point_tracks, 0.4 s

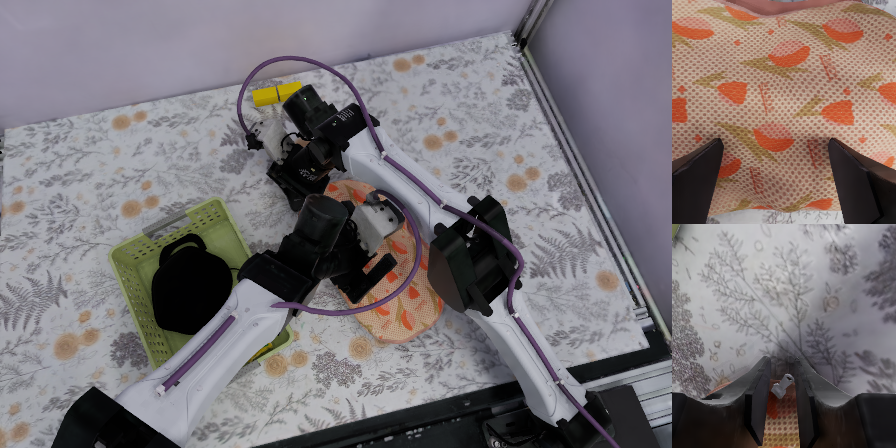R -76 -43 814, -57 35 74, 31 -75 59, 20. L 47 59 728, 65 -10 75, 55 75 -37, 76. Camera 772, 0 -34 -94
0: (331.5, 173.8, 0.725)
1: (291.7, 208.9, 0.803)
2: (299.4, 193.7, 0.826)
10: (314.6, 272.3, 0.638)
11: (380.2, 281.7, 0.710)
12: (347.7, 237.5, 0.746)

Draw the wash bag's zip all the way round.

0: (331.2, 173.2, 0.723)
1: (291.1, 208.1, 0.801)
2: (298.8, 192.9, 0.824)
10: (310.4, 274.2, 0.646)
11: (373.6, 284.8, 0.721)
12: (341.0, 241.7, 0.758)
